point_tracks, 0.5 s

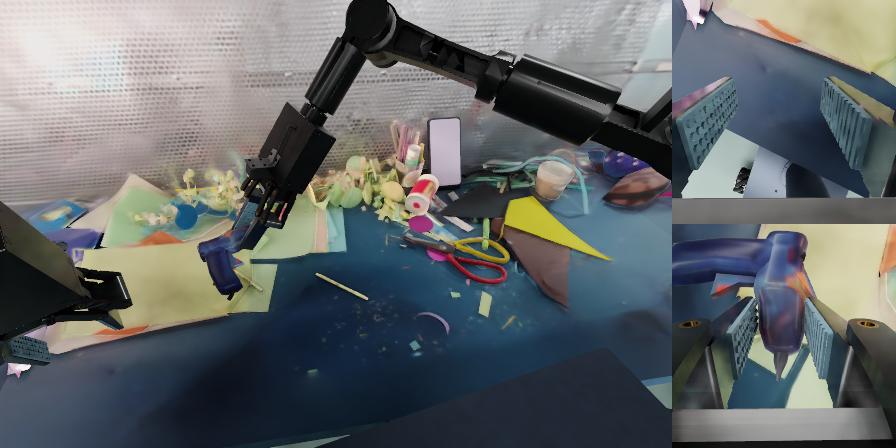R -145 14 513, -54 78 33, -49 -60 63, 32. L -266 114 330, -21 48 85, 82 -39 42, 57. Base. Head -17 42. Camera 466, 0 -74 -67
0: (281.7, 170.3, 0.474)
1: (251.0, 243.1, 0.497)
2: (240.8, 222.8, 0.530)
10: (-1.8, 303.5, 0.227)
11: (119.6, 315.4, 0.346)
12: (32.5, 355.3, 0.313)
base: (0.000, 0.000, 0.000)
head: (-0.288, 0.732)

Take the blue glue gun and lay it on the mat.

0: (196.4, 206.8, 0.412)
1: (161.1, 280.7, 0.440)
2: (159.0, 270.9, 0.453)
10: (-2.0, 303.6, 0.227)
11: (120.4, 314.9, 0.346)
12: (31.1, 355.9, 0.313)
base: (0.000, 0.000, 0.001)
head: (-0.287, 0.731)
